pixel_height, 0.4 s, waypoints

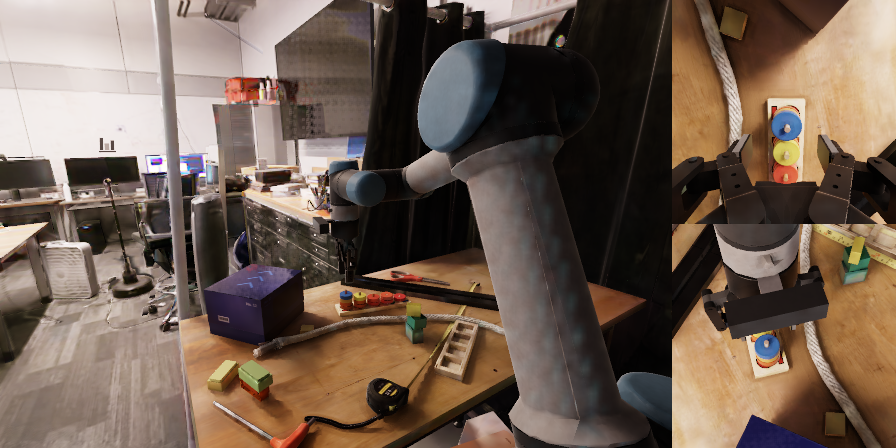R 17 344 845, 0 100 0, -26 0 97, 58. Camera 460, -1 23 97, 100 3 0

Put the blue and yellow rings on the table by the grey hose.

R346293056499500500500
